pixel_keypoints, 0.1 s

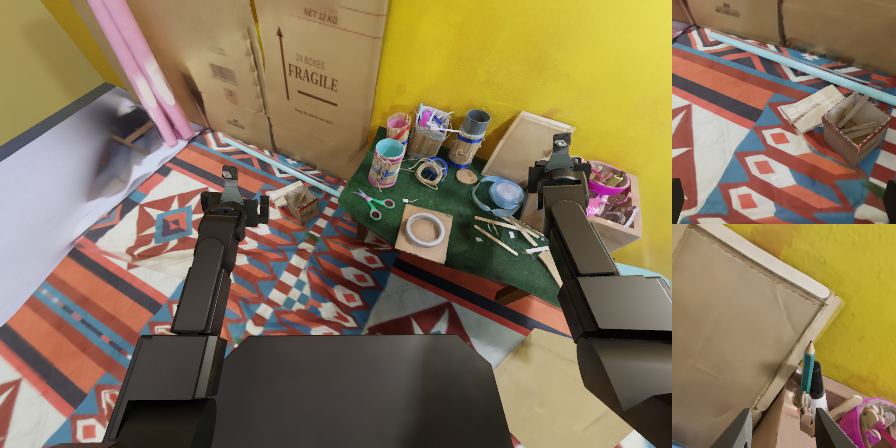R 524 -151 622, 46 -61 64, 82 2 -57, 32. L -233 -65 647, -9 -45 89, 99 6 13, 99. Base. Camera 615, -2 -51 -86

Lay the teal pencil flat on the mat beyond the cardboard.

R722444506703407507733403500 L394493500 B500500500
